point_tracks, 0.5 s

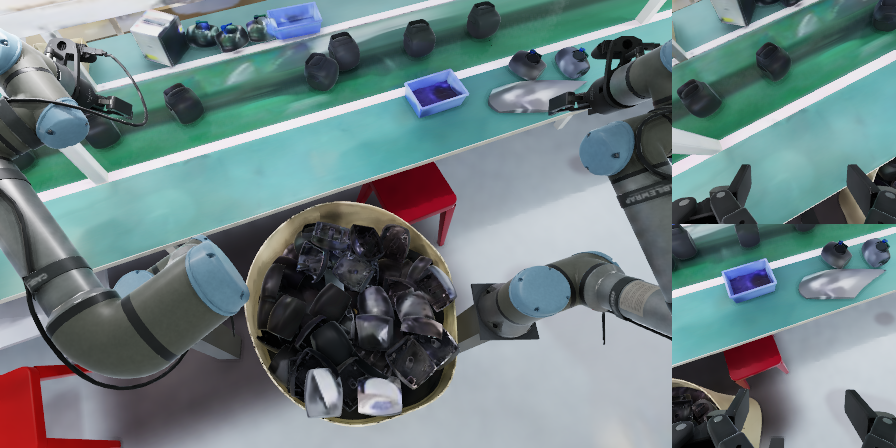R 539 -261 874, -1 -4 100, 100 -1 0, 88. L -525 -259 889, 3 1 100, 99 12 -3, 88. Camera 1098, 0 -43 -90
0: (606.8, 95.4, 0.754)
1: (546.2, 111.4, 0.874)
2: (592.6, 110.9, 0.875)
10: (75.9, 96.1, 0.769)
11: (134.9, 116.4, 0.887)
12: (90.2, 111.3, 0.890)

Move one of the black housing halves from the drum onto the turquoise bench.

10: (153.3, 90.9, 0.867)
11: (191.6, 130.1, 0.972)
12: (171.8, 100.1, 0.996)
